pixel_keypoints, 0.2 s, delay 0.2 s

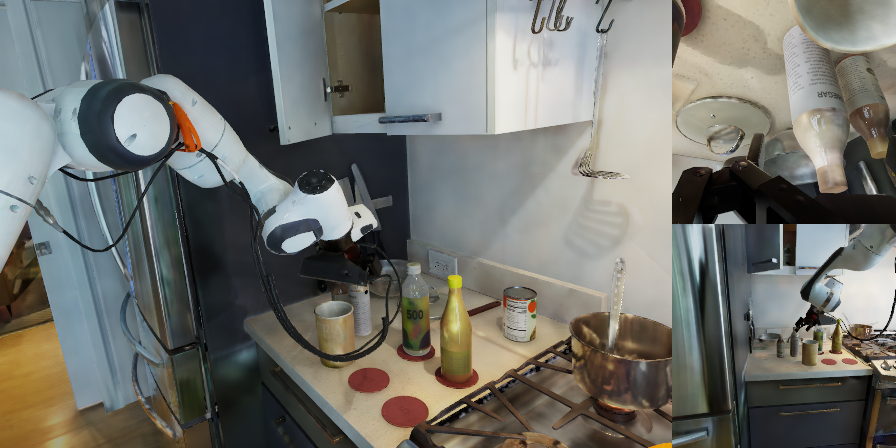R 46 133 1068, 25 62 74, -91 -11 39, 88. Camera 565, -9 -97 -25

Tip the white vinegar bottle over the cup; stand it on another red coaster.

R506542481537585491497584476
